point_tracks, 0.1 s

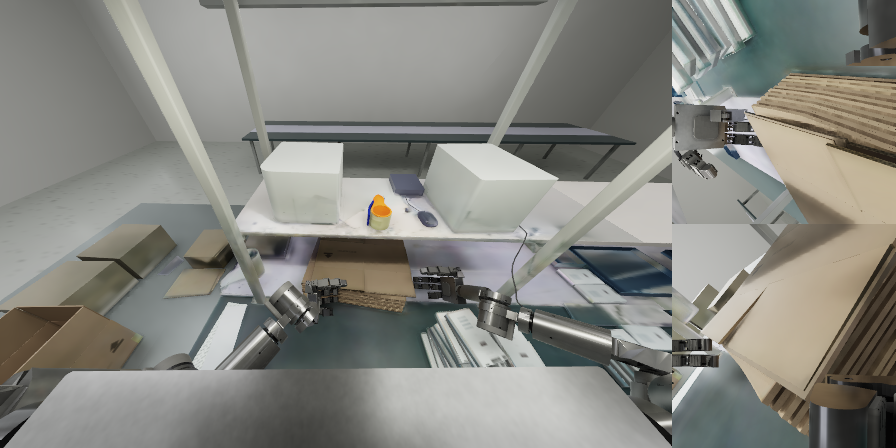R 368 242 810, -95 -18 25, -5 -70 -71, 121, tips -60 -30 152, -100 -165 147, -77 -189 142, -6 -90 64. L 16 268 726, 94 -25 22, -1 65 76, 128, tips -62 47 147, -95 192 126, -73 218 119, -11 105 32. Base. Camera 860, 0 -76 -65
0: (452.1, 287.5, 0.780)
1: (417.2, 287.6, 0.860)
2: (426.0, 271.6, 0.760)
3: (-0.060, -0.030, 0.152)
4: (-0.100, -0.165, 0.147)
5: (-0.077, -0.189, 0.142)
6: (-0.006, -0.090, 0.064)
10: (310.0, 304.0, 0.700)
11: (339.8, 300.1, 0.783)
12: (340.7, 285.6, 0.670)
13: (-0.062, 0.047, 0.147)
14: (-0.095, 0.192, 0.126)
15: (-0.073, 0.218, 0.119)
16: (-0.011, 0.105, 0.032)
base: (0.000, 0.000, 0.000)

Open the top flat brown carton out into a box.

0: (452.1, 287.5, 0.780)
1: (417.1, 287.7, 0.861)
2: (426.2, 271.4, 0.759)
5: (-0.077, -0.188, 0.143)
10: (310.4, 302.3, 0.693)
11: (340.5, 297.4, 0.776)
12: (341.3, 284.3, 0.660)
14: (-0.094, 0.191, 0.126)
15: (-0.073, 0.218, 0.120)
base: (0.000, 0.000, -0.001)
